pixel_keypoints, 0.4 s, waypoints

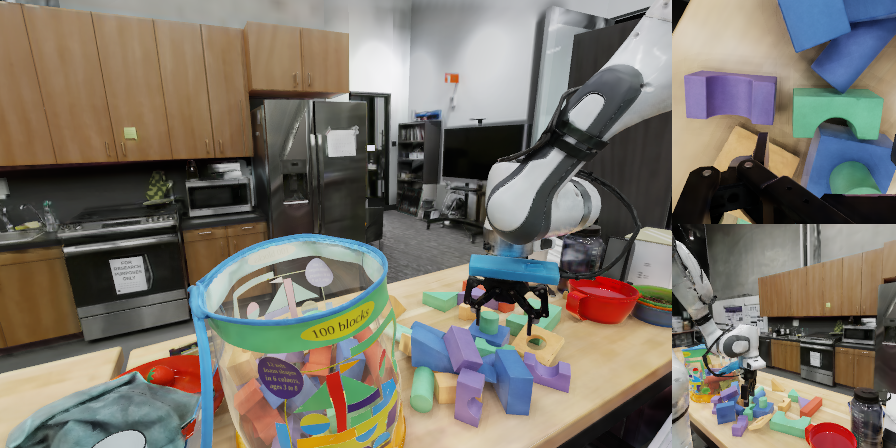R 341 216 664, 4 98 19, -87 -6 49, 88. Camera 461, -4 -97 -24

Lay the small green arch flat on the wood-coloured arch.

R661610526688703520628681521
